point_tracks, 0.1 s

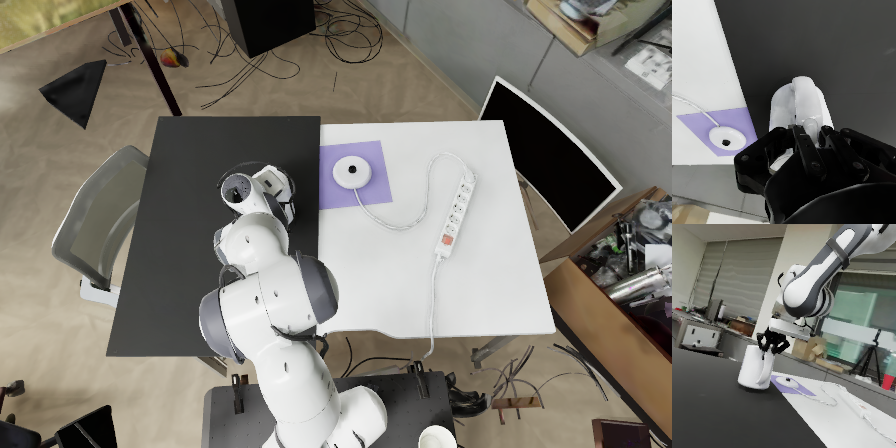R -204 -41 1361, 6 11 99, -100 -4 6, 19. Camera 1359, 0 -45 -89
0: (258.4, 204.2, 1.242)
1: (273.9, 210.7, 1.360)
2: (261.0, 210.1, 1.362)

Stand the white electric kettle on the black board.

0: (247.5, 208.7, 1.216)
1: (260.5, 212.7, 1.335)
2: (253.7, 212.1, 1.336)
